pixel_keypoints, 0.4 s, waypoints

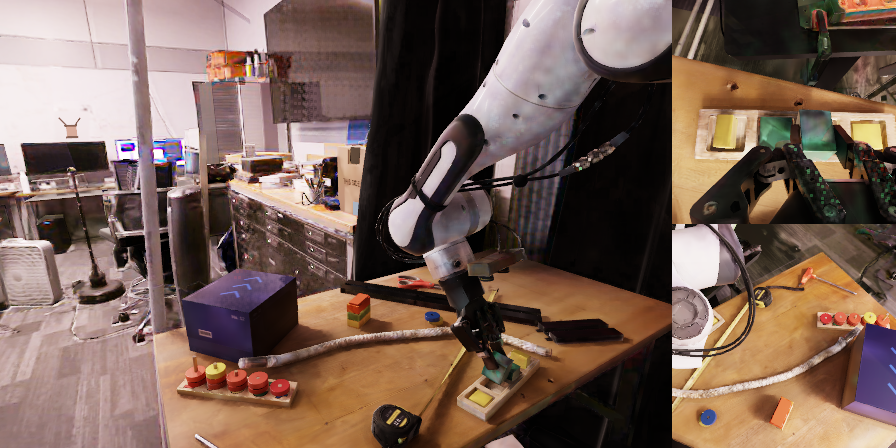R 289 247 683, 36 91 -20, -74 15 -65, 29. Camera 469, -2 -97 -25

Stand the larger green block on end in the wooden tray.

R628606486661697473652706486
